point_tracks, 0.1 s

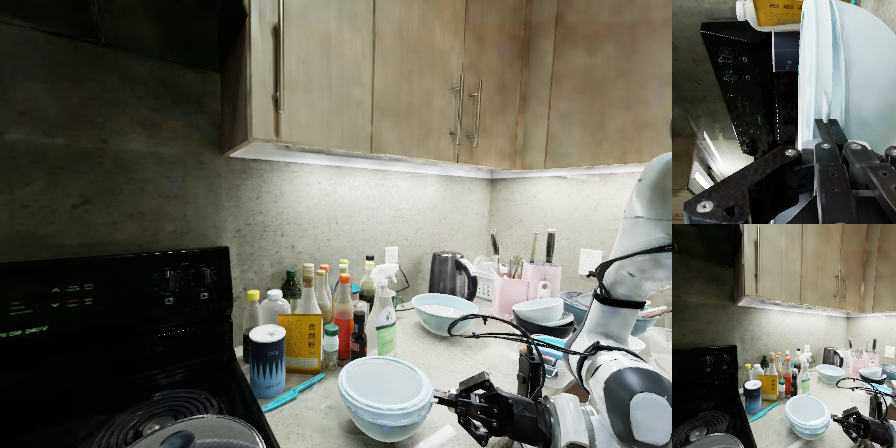R 199 330 534, -93 -5 36, -3 100 7, 3. Camera 469, 2 -100 -9
0: (513.4, 416.3, 0.491)
1: (440.7, 391.5, 0.534)
2: (440.0, 402.9, 0.535)

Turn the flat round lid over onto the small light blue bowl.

0: (515.4, 418.0, 0.491)
1: (442.7, 393.4, 0.531)
2: (441.9, 403.4, 0.533)
